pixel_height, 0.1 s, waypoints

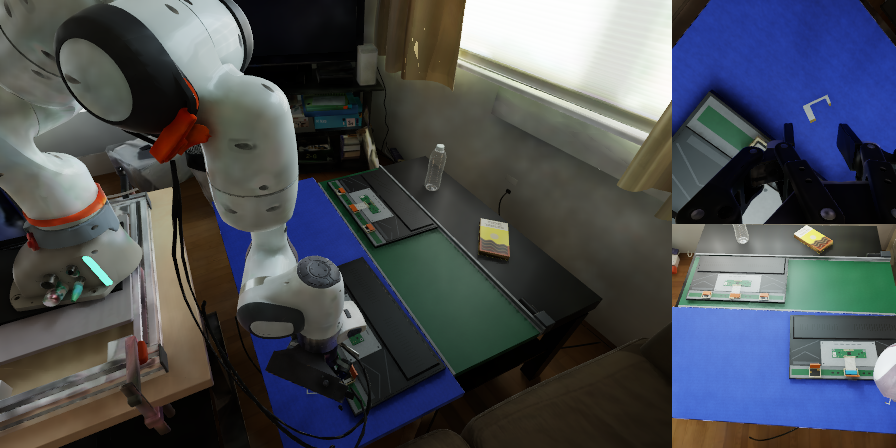R -38 770 371, -3 100 -2, -92 -2 39, 42. Camera 856, 0 66 75, 100 0 0

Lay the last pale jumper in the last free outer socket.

R314377082503479496499
